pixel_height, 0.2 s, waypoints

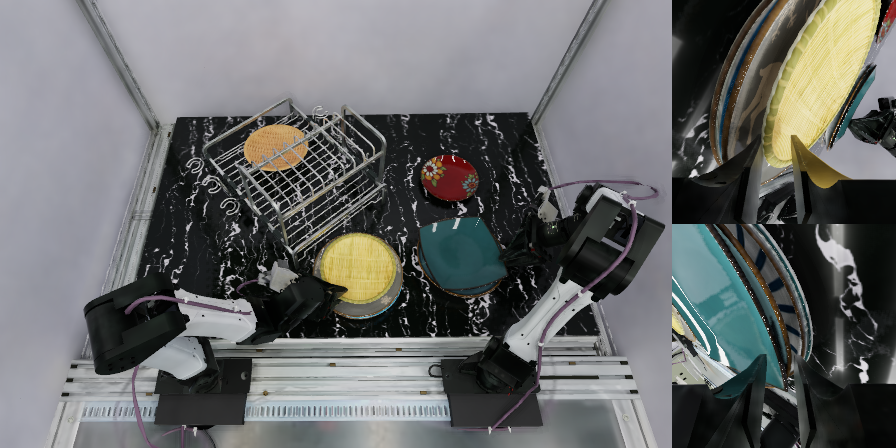R 399 901 434, -62 77 16, 74 64 -18, 19. L -6 910 348, 46 61 65, 36 -79 50, 21. Camera 963, -1 86 50, 100 1 0

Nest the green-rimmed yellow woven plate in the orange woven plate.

R504259056499497502501 L337291053500498500499
